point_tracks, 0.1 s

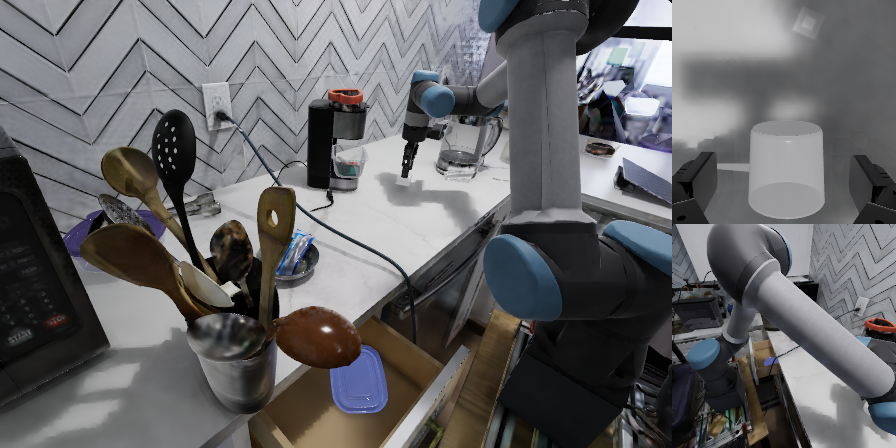R 239 -180 1089, -7 84 53, -36 48 -80, 71. Camera 463, 6 -85 -53
0: (414.1, 135.0, 1.025)
1: (409.6, 165.9, 1.126)
2: (404.5, 175.2, 1.053)

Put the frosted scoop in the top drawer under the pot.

0: (413.2, 141.9, 1.035)
1: (408.8, 172.0, 1.135)
2: (403.7, 181.6, 1.062)
